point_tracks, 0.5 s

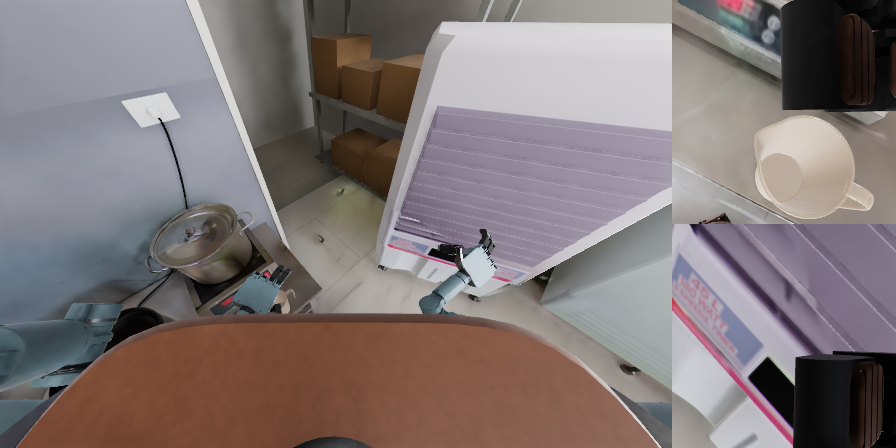R 465 91 726, -19 -6 98, -97 13 -18, 145, tips -79 -43 124, -125 -204 92, -101 -217 86, -14 -81 62, 5 -92 53. L -228 270 673, -26 70 67, -10 -71 70, 146, tips -81 47 121, -118 210 87, -92 223 82, -12 82 61, 8 92 53. Base. Camera 930, -1 -64 -77
0: (486.7, 254.3, 0.608)
1: (474.2, 244.2, 0.741)
2: (437.7, 250.8, 0.711)
3: (-0.079, -0.043, 0.124)
4: (-0.125, -0.204, 0.092)
5: (-0.101, -0.217, 0.086)
6: (-0.014, -0.081, 0.062)
7: (0.005, -0.092, 0.053)
10: (273.5, 283.2, 0.592)
11: (275.3, 278.3, 0.731)
12: (268.9, 324.7, 0.615)
13: (-0.081, 0.047, 0.121)
14: (-0.118, 0.210, 0.087)
15: (-0.092, 0.223, 0.082)
16: (-0.012, 0.082, 0.061)
17: (0.008, 0.092, 0.053)
base: (0.000, 0.000, 0.000)

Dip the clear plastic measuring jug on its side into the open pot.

0: (486.7, 254.4, 0.608)
1: (474.3, 244.3, 0.741)
2: (437.7, 250.8, 0.711)
4: (-0.125, -0.204, 0.091)
10: (274.1, 286.1, 0.680)
11: (274.0, 283.2, 0.815)
12: (267.6, 323.9, 0.692)
15: (-0.092, 0.222, 0.082)
